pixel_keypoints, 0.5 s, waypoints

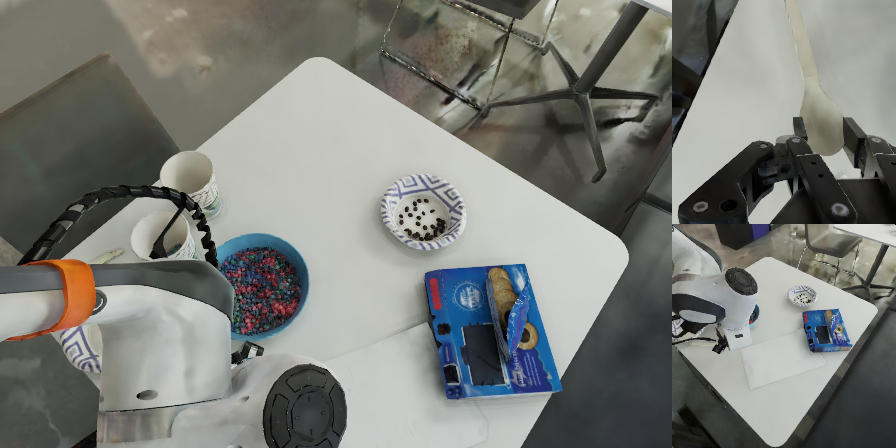R -161 236 599, -42 29 86, 32 -84 44, 33. Camera 702, 0 -46 -89

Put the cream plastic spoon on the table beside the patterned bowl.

R393776536375771547381751521
